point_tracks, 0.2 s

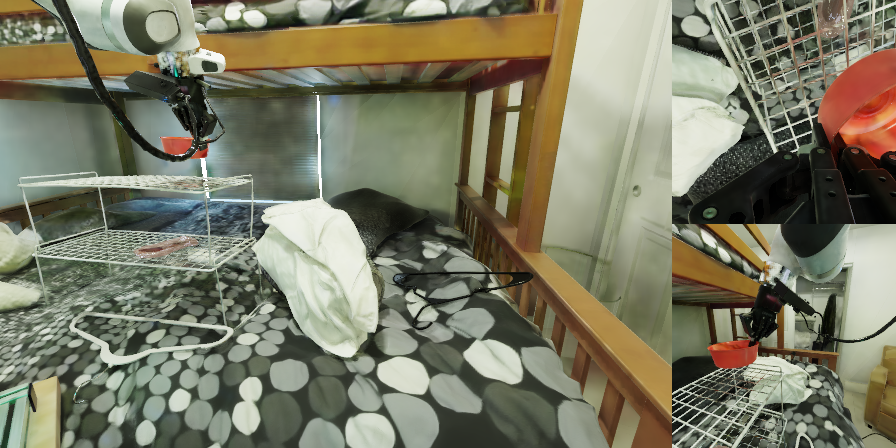R -328 -194 826, -3 77 64, -83 -37 41, 6. Camera 502, -1 -95 -30
0: (189.3, 94.4, 0.749)
1: (205.0, 145.8, 0.821)
2: (197.9, 142.9, 0.831)

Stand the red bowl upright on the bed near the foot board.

0: (185.1, 62.1, 0.690)
1: (203.2, 120.7, 0.759)
2: (198.0, 118.6, 0.770)
